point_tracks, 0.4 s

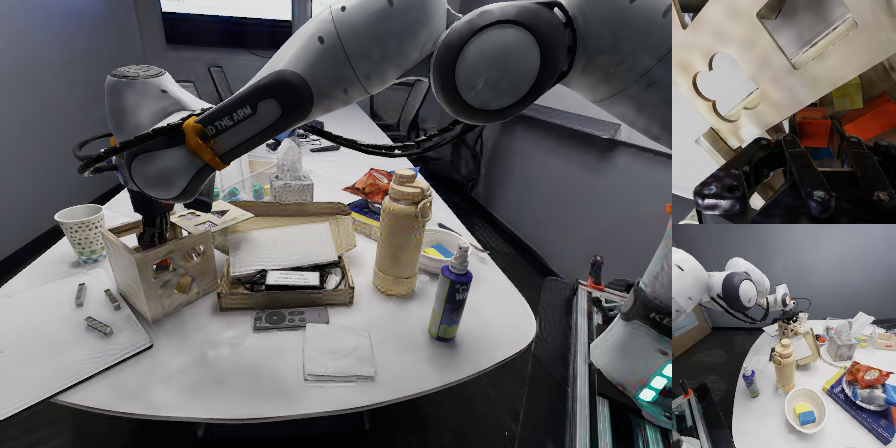R -353 51 661, -24 76 61, 18 65 -74, 30. Camera 443, 5 -89 -45
0: (153.5, 201.7, 0.589)
1: (162.0, 241.2, 0.680)
2: (156.6, 258.8, 0.643)

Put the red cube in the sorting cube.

0: (153.3, 201.1, 0.588)
1: (162.6, 238.2, 0.685)
2: (155.5, 261.2, 0.637)
